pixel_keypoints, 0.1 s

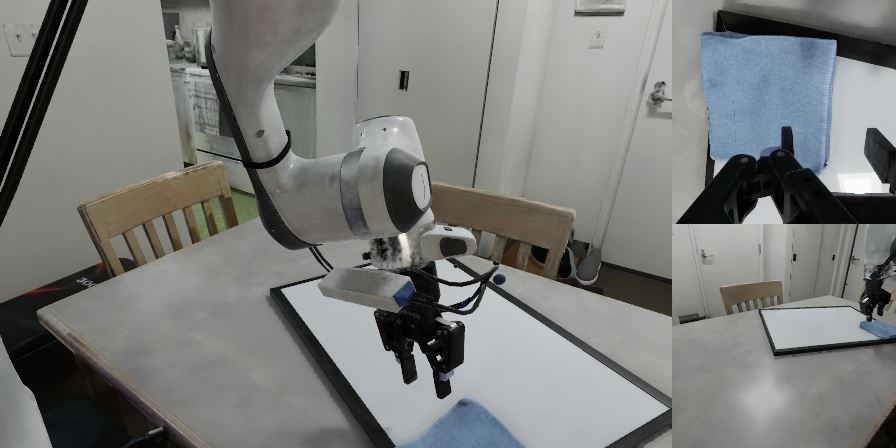R 120 211 610, 18 97 14, -58 -1 82, 56. Camera 537, 0 -91 -41

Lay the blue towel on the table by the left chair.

R584616501622757497578730505
